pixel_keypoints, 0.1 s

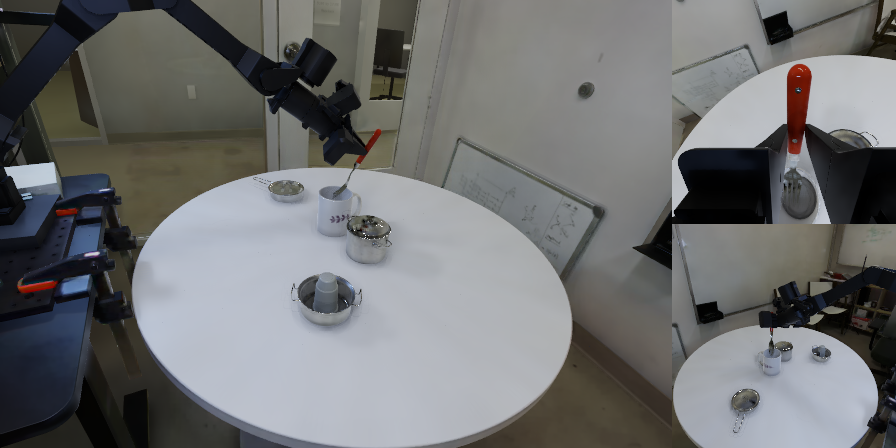R 53 -160 760, 77 44 47, 5 68 -73, 13. Camera 465, 7 -86 -51

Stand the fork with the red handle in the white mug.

R479347509523392502524399515
